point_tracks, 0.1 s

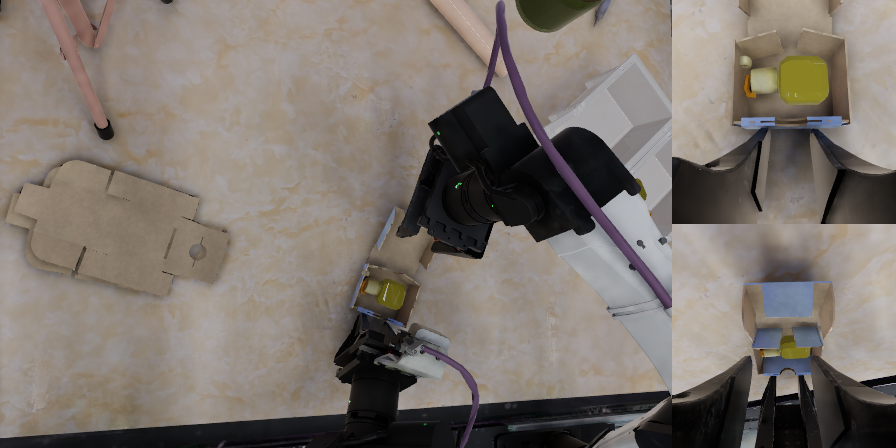R 108 11 656, -23 6 97, 90 39 19, 47. L 50 136 706, 18 -77 61, 90 38 21, 34. Camera 703, 24 -6 -97
0: (467.4, 227.7, 0.540)
1: (398.4, 222.7, 0.650)
2: (445.0, 243.4, 0.663)
10: (359.9, 412.6, 0.632)
11: (390.8, 331.2, 0.711)
12: (355.2, 317.8, 0.700)

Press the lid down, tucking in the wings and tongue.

0: (480.6, 202.5, 0.542)
1: (409.3, 203.0, 0.652)
2: (456.3, 223.0, 0.665)
10: (360.0, 412.6, 0.632)
11: (390.6, 331.1, 0.711)
12: (355.6, 317.8, 0.700)
